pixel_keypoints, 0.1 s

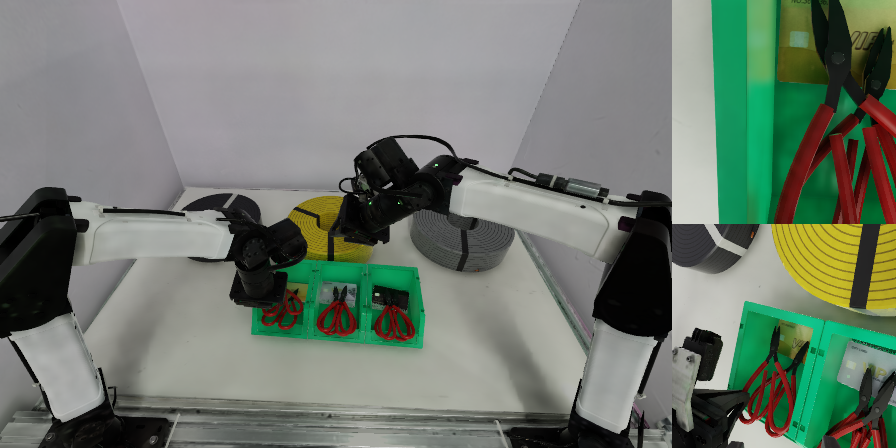R 9 19 647, -57 34 75, 82 34 47, 32. L -154 171 696, -6 60 79, 100 9 1, 8. Camera 662, 1 -76 -65

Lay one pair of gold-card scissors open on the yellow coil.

R544477501494501506513514501 L411556435434590456425590458
